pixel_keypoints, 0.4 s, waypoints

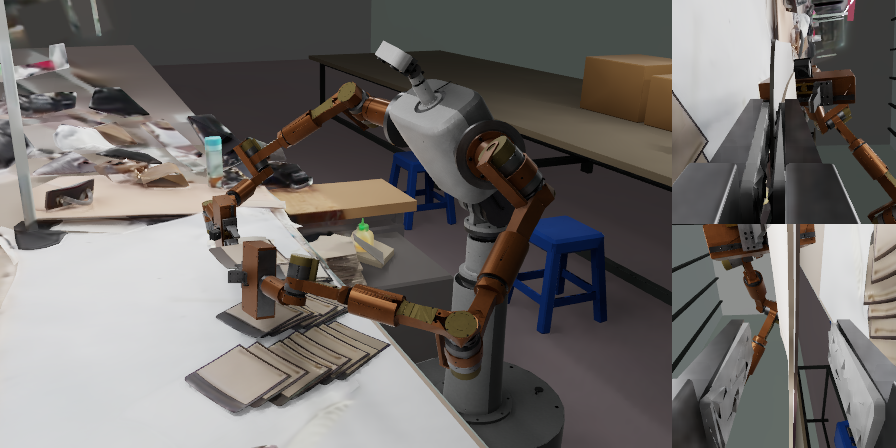R -259 47 1767, 40 36 -84, -1 92 39, 26. L -222 103 1569, -50 -15 85, 4 -99 -16, 1. Base. Head -8 57. Camera 862, 0 -94 -34

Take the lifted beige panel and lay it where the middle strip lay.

R392506495404522495405542493 L426584500405562500405571500 B500500500 E500500
